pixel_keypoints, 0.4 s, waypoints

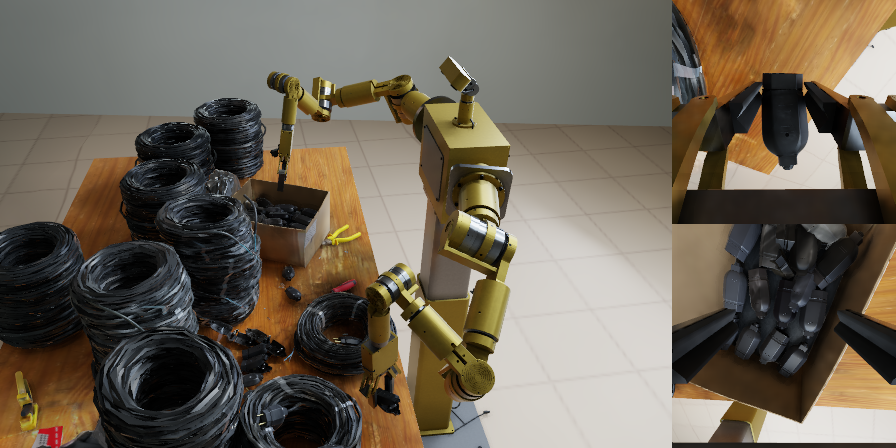R -200 -135 2180, -13 90 41, 2 -41 91, 91. L 116 447 1532, 6 77 63, 78 -44 45, 44. Camera 1326, 0 -83 -56

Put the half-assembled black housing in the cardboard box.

R449414399438468377442465388 L544714500552748498537765502
